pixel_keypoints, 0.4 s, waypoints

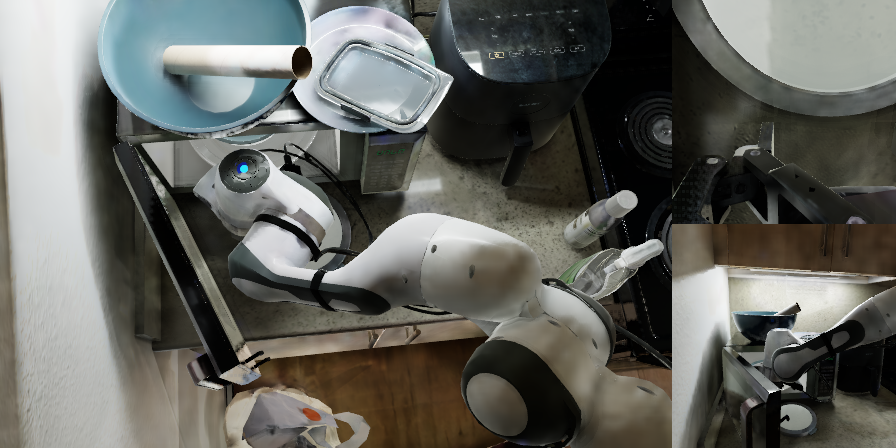R -166 32 1144, -12 31 94, 15 95 -29, 79. Camera 1126, 0 -29 -96

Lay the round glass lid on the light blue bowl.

R414498512412487512419565511
